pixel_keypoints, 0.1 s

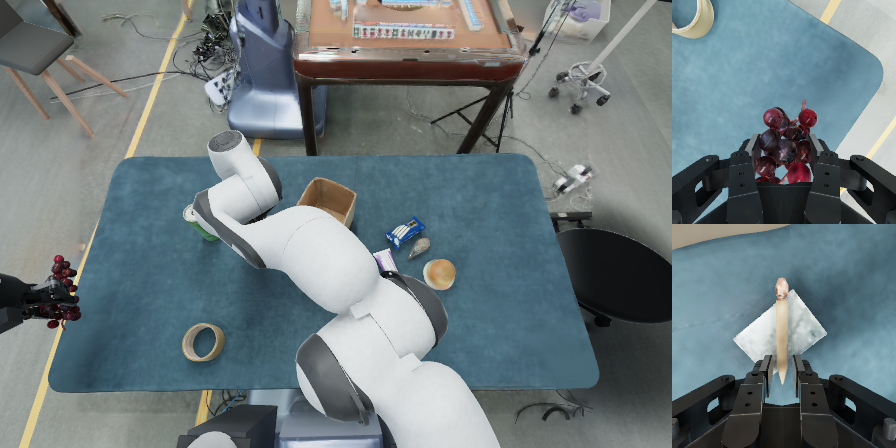R -228 -17 895, -2 46 89, -61 70 -37, 19. L -580 171 622, 0 40 91, -86 46 -20, 41. Camera 862, 0 -40 -91

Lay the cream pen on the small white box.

R414459502430483503418499500 L161607500215627507226619493
